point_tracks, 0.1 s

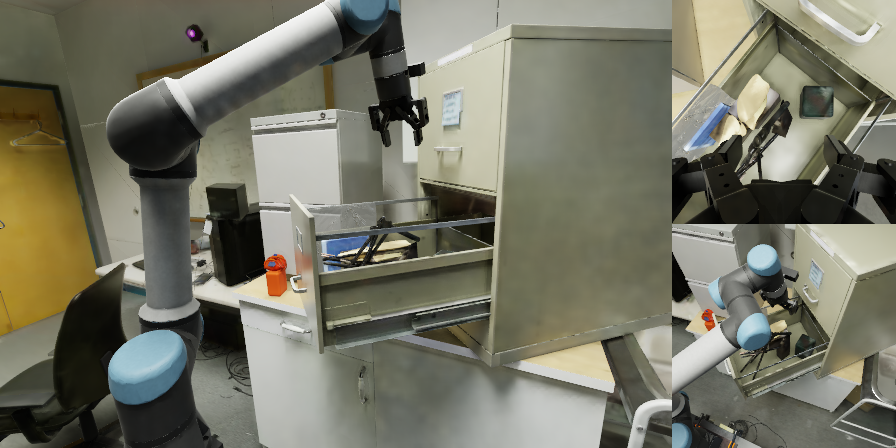R 160 -199 786, 26 84 48, 78 11 -61, 72. Camera 563, -6 -97 -23
0: (393.7, 90.0, 0.728)
1: (385.6, 142.2, 0.814)
2: (420.1, 140.6, 0.758)

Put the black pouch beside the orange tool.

0: (415.5, 145.4, 0.755)
1: (395.3, 189.1, 0.839)
2: (428.5, 197.7, 0.785)
